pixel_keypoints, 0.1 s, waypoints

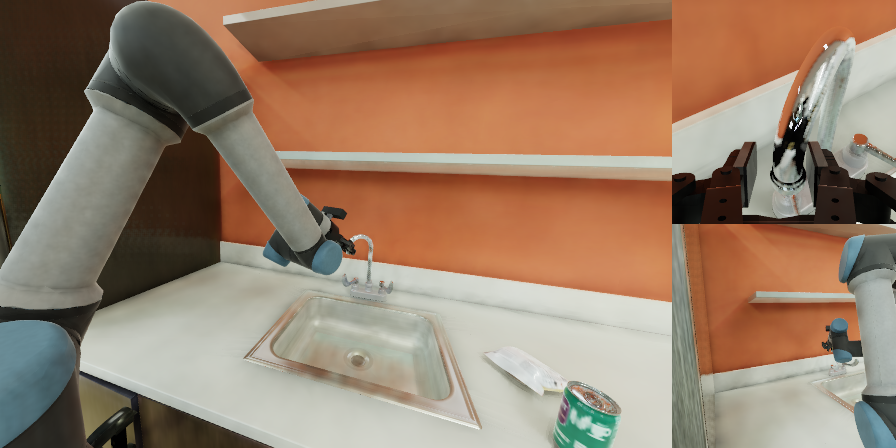R 43 91 762, 57 51 65, 68 16 -72, 30. Camera 394, 5 -99 -16

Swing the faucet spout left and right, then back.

R501519441512539454522543470
